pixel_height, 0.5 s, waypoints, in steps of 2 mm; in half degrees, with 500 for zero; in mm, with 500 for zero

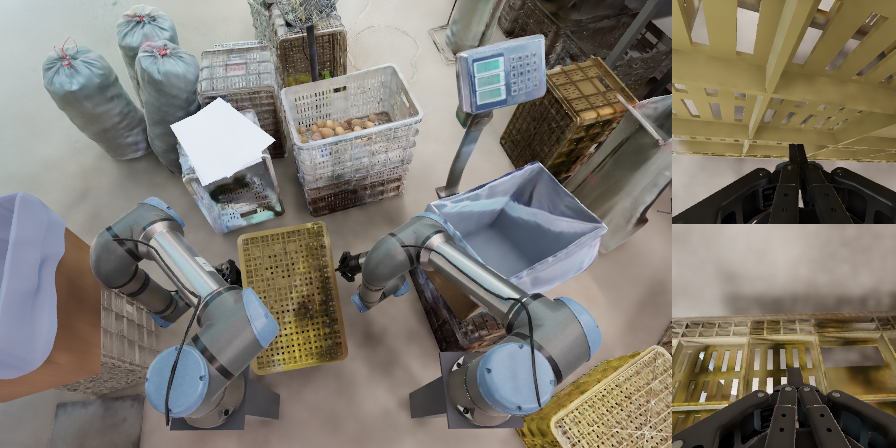R -22 1527 593, -64 76 10, 16 26 -95, 0. L -391 1526 536, 61 78 10, 17 0 -99, 1. Camera 1733, -2 88 47, 100 2 0

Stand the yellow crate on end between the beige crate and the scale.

R334266115500496502499 L247283114501497499500
